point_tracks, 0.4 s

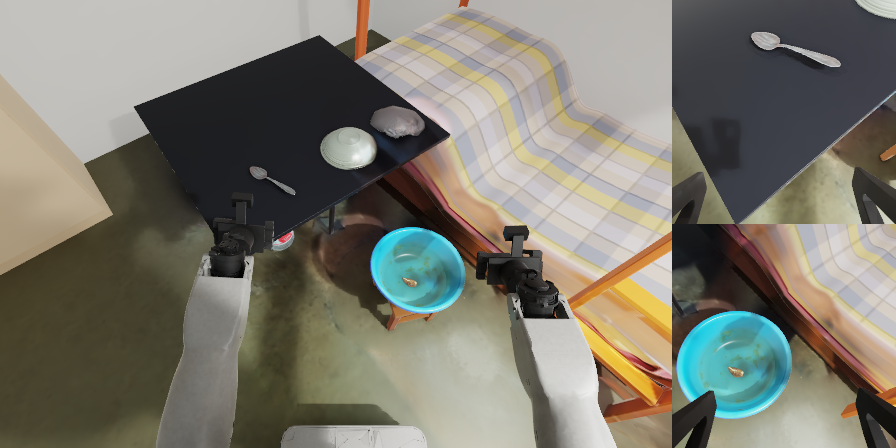R 399 75 808, 14 -33 93, 99 -4 -16, 89. L -219 1 834, -5 -35 94, 99 9 9, 89. Base. Camera 1606, 0 -54 -84
0: (518.2, 278.4, 0.696)
1: (476.4, 255.1, 0.817)
2: (524.2, 254.2, 0.799)
10: (238.3, 243.8, 0.722)
11: (270.9, 226.4, 0.839)
12: (226.8, 222.5, 0.829)
base: (0.000, 0.000, 0.000)

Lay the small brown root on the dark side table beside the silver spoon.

0: (532.6, 293.6, 0.679)
1: (489.2, 267.0, 0.801)
2: (538.8, 267.7, 0.780)
base: (0.019, 0.002, 0.041)
